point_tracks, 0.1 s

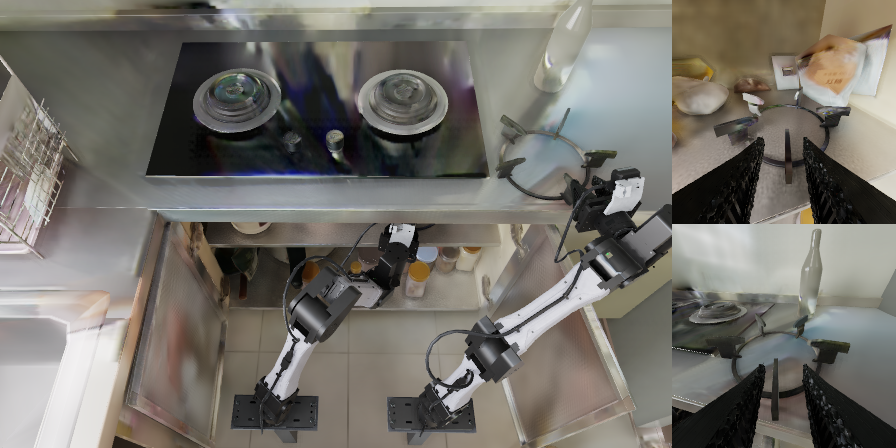R 487 -78 966, -18 -76 62, 98 -16 9, 42. L 186 -4 1342, 28 -75 60, 96 23 -16, 42. Camera 1218, -2 -52 -85
0: (618.5, 231.3, 0.891)
1: (570.5, 186.5, 0.963)
2: (600.1, 181.6, 0.969)
10: (395.3, 257.6, 1.270)
11: (415.9, 225.3, 1.337)
12: (393.3, 220.0, 1.347)

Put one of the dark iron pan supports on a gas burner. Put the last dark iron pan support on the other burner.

0: (608.8, 226.7, 0.910)
1: (560.7, 183.9, 0.981)
2: (588.9, 178.3, 0.987)
10: (398.4, 253.8, 1.287)
11: (418.2, 222.3, 1.355)
12: (396.3, 217.1, 1.364)
